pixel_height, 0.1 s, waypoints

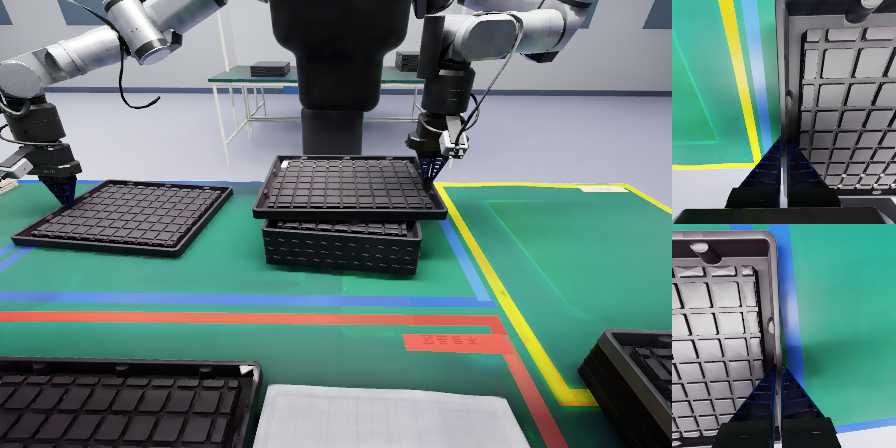R -656 386 688, -2 99 -15, -99 0 12, 8. L 210 303 661, -1 100 0, -100 -1 0, 9. Camera 406, 0 54 84, 100 -1 0

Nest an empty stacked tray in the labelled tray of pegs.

R064199037500500500492 L429180103501500501508
